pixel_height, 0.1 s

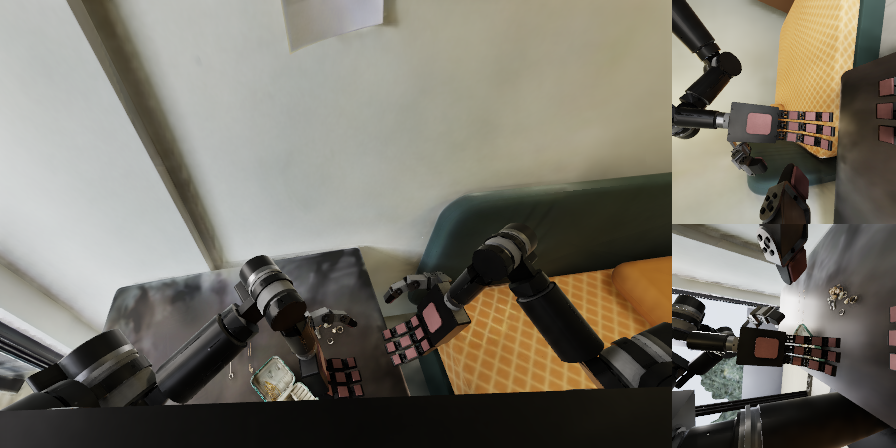R 138 712 350, -60 46 65, -26 66 -70, 117, tips -38 84 167, 71 208 224, 68 235 199, 66 254 167. L 55 726 292, 25 49 83, -54 -64 54, 117, tips -34 -91 163, 58 -217 210, 51 -241 183, 49 -259 151. Base. Camera 924, 0 73 69, 100 -1 0

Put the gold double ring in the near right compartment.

R385311211501501500500t500500500i501500500m500500500r500500500 L354336196499501500501t500500501m500500500r500500500 B500500500
